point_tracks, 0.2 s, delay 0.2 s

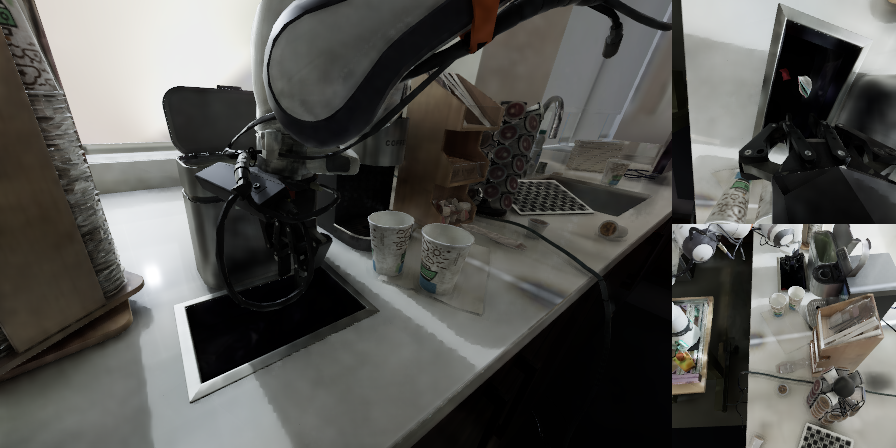R -68 80 428, -5 91 42, -75 -31 59, 36. Camera 320, 5 -91 -42
0: (291.2, 203.3, 0.378)
1: (305.0, 282.2, 0.411)
2: (281.8, 267.2, 0.444)

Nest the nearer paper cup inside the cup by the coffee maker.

0: (301.4, 186.4, 0.368)
1: (314.4, 268.5, 0.402)
2: (290.4, 254.5, 0.435)
